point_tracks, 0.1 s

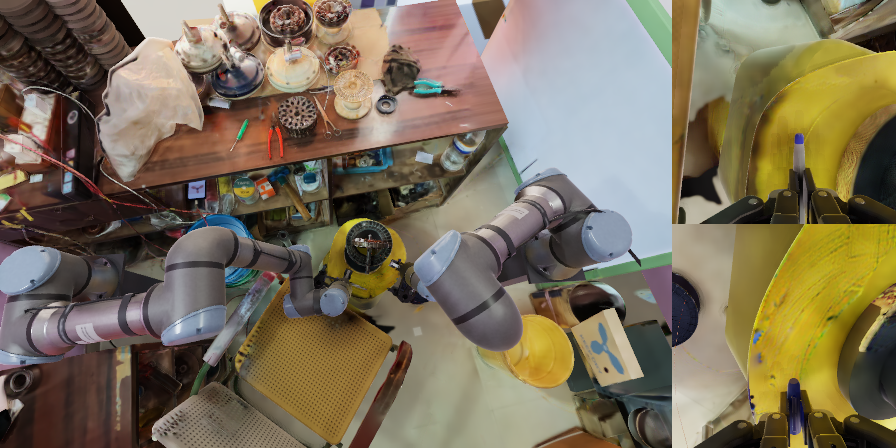R 243 158 1262, -15 -12 98, -89 -42 -18, 11. L 37 222 1243, 15 -3 99, 36 -93 -8, 7. Camera 962, 0 -31 -95
0: (409.9, 272.6, 1.144)
1: (401.9, 266.1, 1.264)
2: (395.0, 262.9, 1.259)
10: (341.6, 288.7, 1.124)
11: (346.9, 278.5, 1.242)
12: (344.3, 285.0, 1.244)

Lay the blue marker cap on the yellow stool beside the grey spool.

0: (409.4, 272.1, 1.149)
1: (400.2, 265.0, 1.269)
2: (395.8, 263.0, 1.265)
10: (341.5, 287.8, 1.129)
11: (346.5, 278.6, 1.247)
12: (344.6, 283.4, 1.249)
